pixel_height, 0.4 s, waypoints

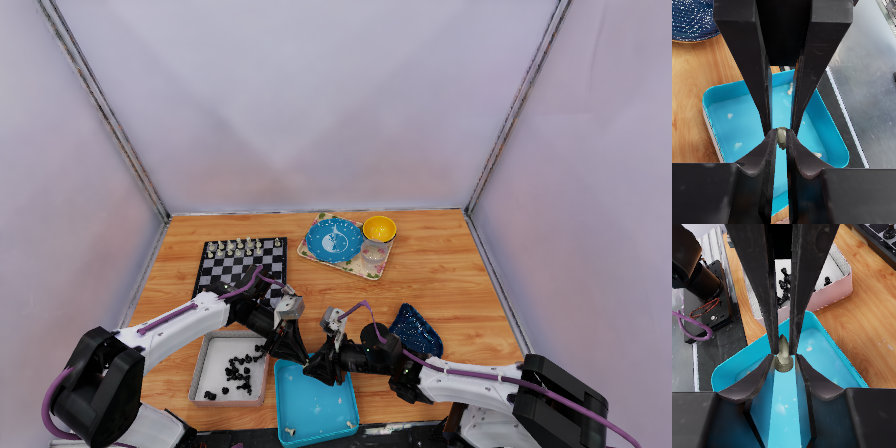R -51 753 248, -95 27 17, 26 36 89, 19. L -64 732 260, 88 30 -37, -26 -36 -90, 8. Camera 886, 1 74 67, 100 -1 0

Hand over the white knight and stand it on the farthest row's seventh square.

R310365132500501500513 L303357155499500500494
